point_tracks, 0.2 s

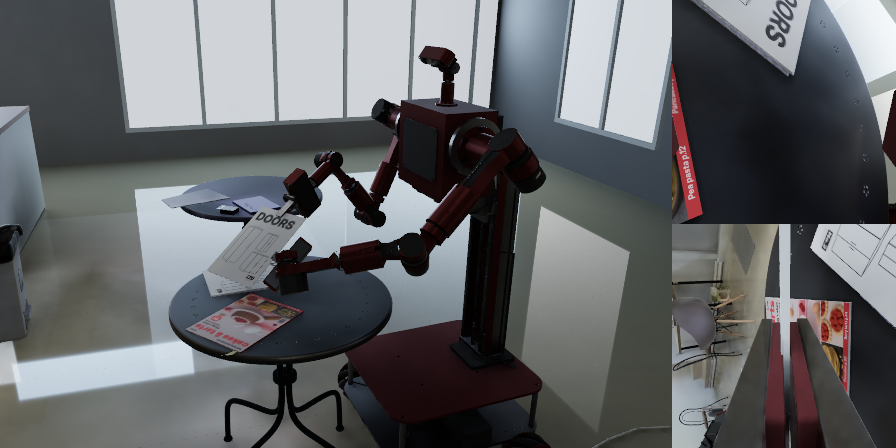R -182 -31 1984, -63 67 -39, 32 68 66, 2. L -140 135 1760, -6 19 98, 62 -76 19, 76. Camera 873, 0 -94 -34
0: (304.7, 191.2, 2.031)
1: (280.2, 212.5, 1.977)
2: (282.6, 216.9, 1.991)
10: (287.8, 264.6, 1.643)
11: (298.8, 257.1, 1.769)
12: (278.1, 282.1, 1.751)

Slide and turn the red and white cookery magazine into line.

0: (302.1, 192.4, 2.015)
1: (273.9, 213.2, 1.983)
2: (276.9, 217.3, 1.995)
10: (275.4, 261.6, 1.667)
11: (282.5, 259.6, 1.798)
12: (256.7, 282.3, 1.759)
